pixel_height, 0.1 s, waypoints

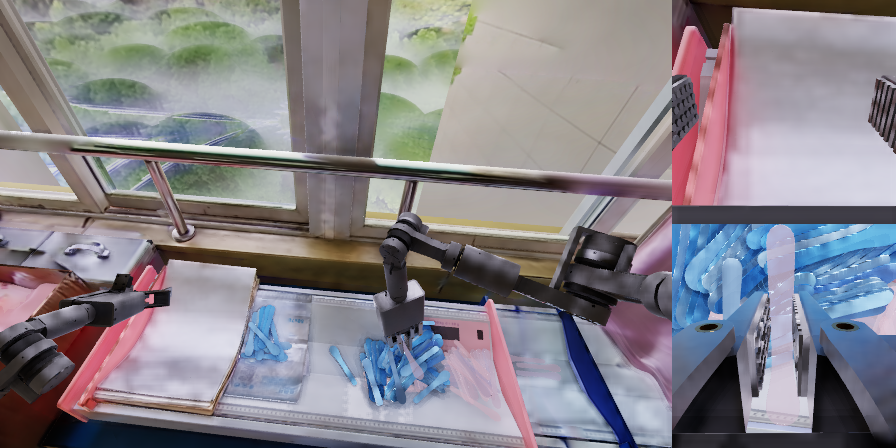R 181 729 352, 22 97 -5, 93 -19 32, 11. L -419 647 439, 2 69 72, 100 1 -4, 81. Base. Camera 808, 2 69 72, 100 -3 0

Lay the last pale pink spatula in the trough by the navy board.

R415344084499491502498 L151291161500500500500 B500500500
